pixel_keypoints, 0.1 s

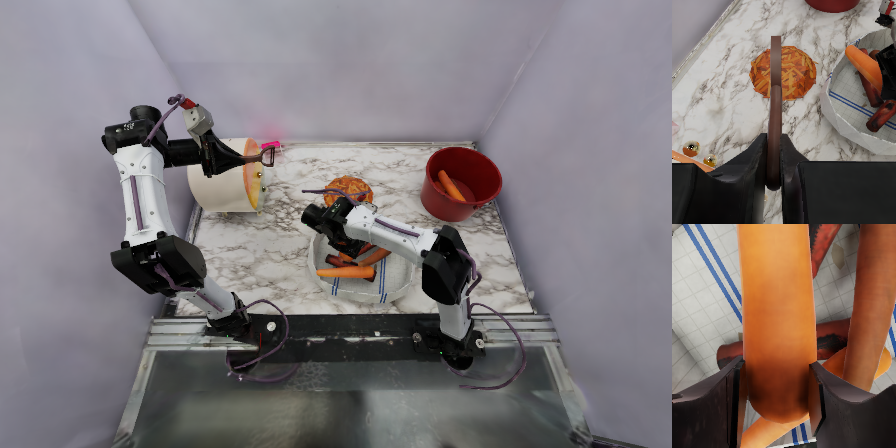R 39 74 822, 28 13 95, 84 45 -31, 42. L -240 -164 667, 87 -22 44, 42 80 -43, 10. Camera 853, 0 -49 -87

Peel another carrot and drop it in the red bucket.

R506517442514515443520517459 L351412501405407504404398497
